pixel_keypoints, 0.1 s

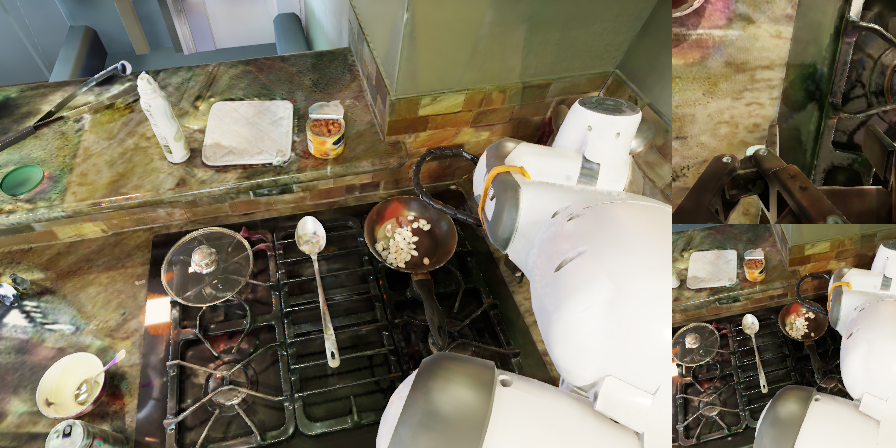R 364 89 743, 8 69 72, -93 30 -19, 64. Camera 814, 0 -59 -81

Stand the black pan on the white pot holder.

R687507491690558494654582498
